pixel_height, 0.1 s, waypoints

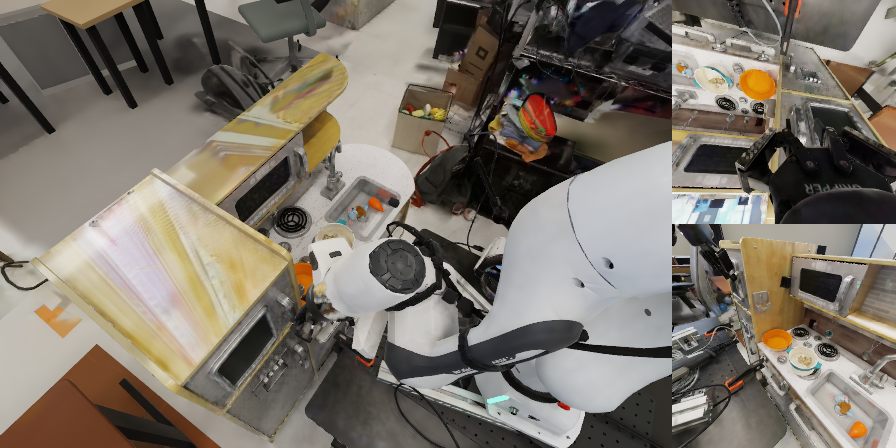R -66 685 267, -41 89 18, -39 1 -92, 46. Camera 1027, 0 82 57, 100 0 0

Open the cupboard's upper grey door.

R294308336499500499454
